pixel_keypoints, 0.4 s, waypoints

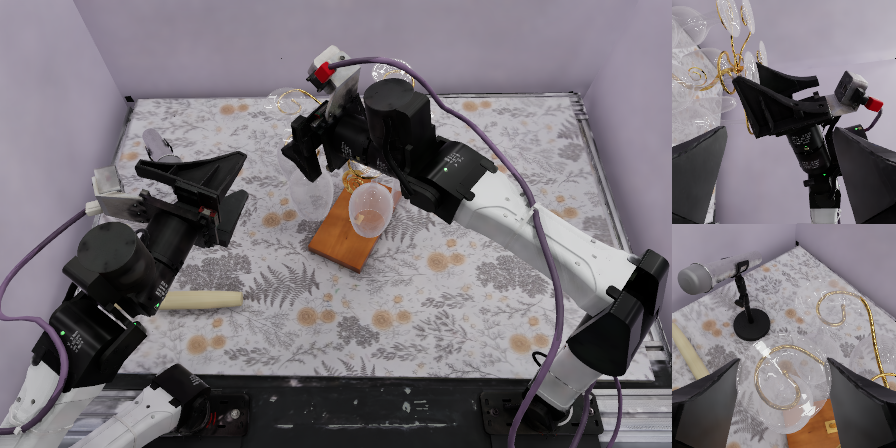R -48 -133 741, -76 -40 51, 62 -67 41, 69. L -131 -58 644, 32 -82 48, 13 -47 -88, 89. Camera 934, -3 -52 -86

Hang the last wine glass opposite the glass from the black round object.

R535418506455400512487356504 L356551500396394497401466503
